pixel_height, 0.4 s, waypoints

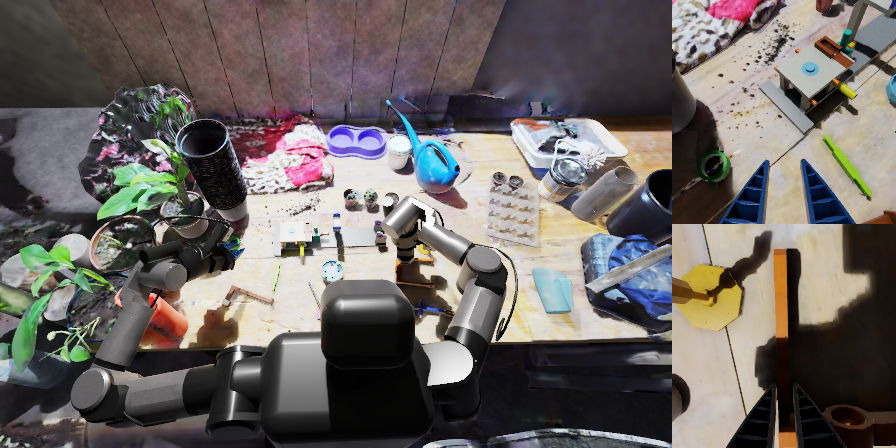R 252 1137 530, 21 98 -2, -10 0 -99, 12. L -297 983 491, 46 64 61, 80 0 -61, 23. Camera 1154, 1 86 51, 100 -1 0

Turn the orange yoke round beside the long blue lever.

R406258018500500500488 L238248171
